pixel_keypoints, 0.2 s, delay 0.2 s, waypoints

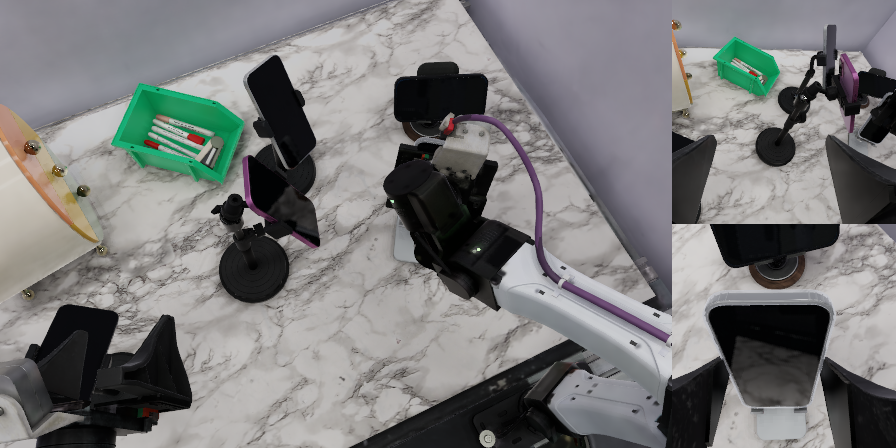R 142 -65 783, 15 -65 75, 98 19 -3, 76. L -202 102 496, -8 -89 46, 96 -20 -21, 89. Camera 853, 1 -34 -94

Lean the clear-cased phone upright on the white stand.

R594519505576434505614445506 L267867500337649499231677501
